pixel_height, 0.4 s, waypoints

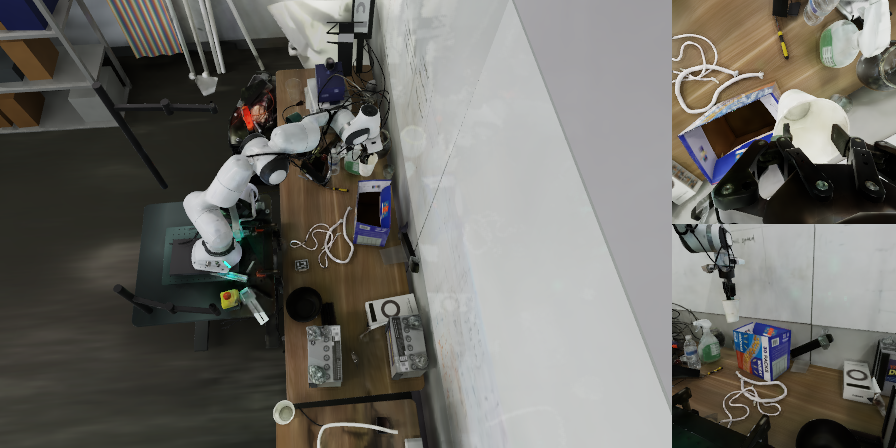R 137 1688 1194, 4 100 4, 47 -5 88, 55. Camera 2053, -1 89 45, 100 1 0

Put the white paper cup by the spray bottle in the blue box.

R370179369496462504501
